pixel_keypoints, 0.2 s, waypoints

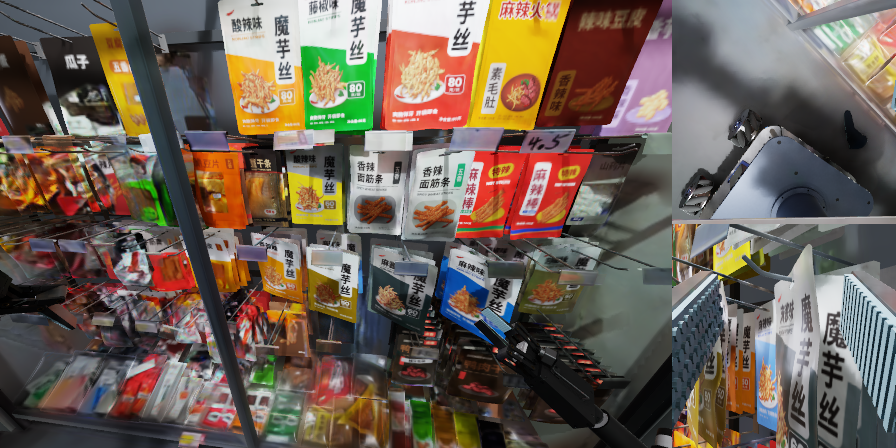R 359 229 509, -62 -64 44, 73 -27 63, 46. L -490 194 345, 2 77 63, 77 -41 49, 84. Base. Camera 502, -1 -93 -38

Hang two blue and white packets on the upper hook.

R736719482676658490683633494 L127619500244647500152713500 B500500500
